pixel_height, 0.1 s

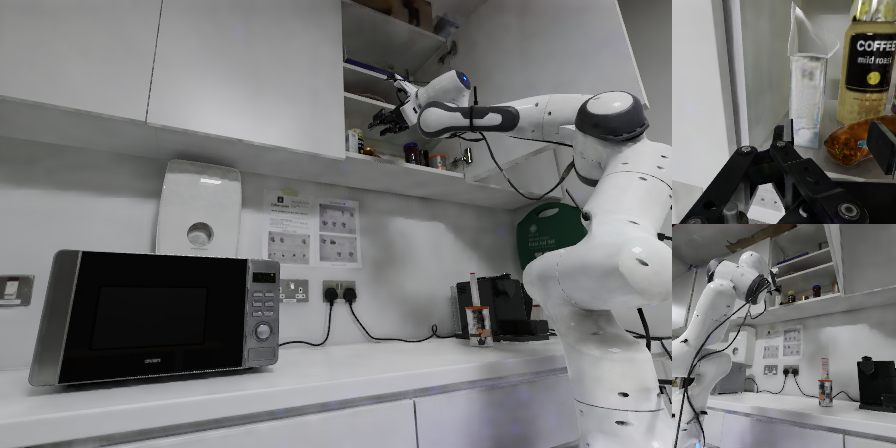R 159 -622 1058, -64 0 77, 77 1 64, 60. Camera 131, 1 -25 97, 100 2 0

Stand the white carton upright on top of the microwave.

R374129759501500499501
